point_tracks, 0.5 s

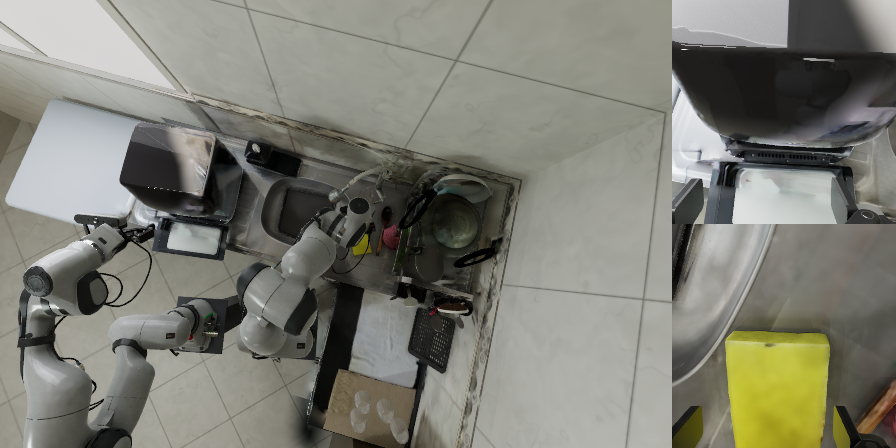R 103 57 1323, 7 34 94, 97 -25 2, 90. L -654 2 970, 3 -37 93, 100 10 1, 89. Camera 1514, 0 -15 -99
0: (358.8, 228.0, 1.211)
1: (347.0, 239.5, 1.322)
2: (370.2, 233.6, 1.325)
10: (113.9, 239.8, 0.859)
11: (156.8, 226.2, 0.971)
12: (124.1, 223.0, 0.970)

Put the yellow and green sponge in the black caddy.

0: (359.3, 227.4, 1.210)
1: (347.1, 238.5, 1.322)
2: (370.4, 232.9, 1.325)
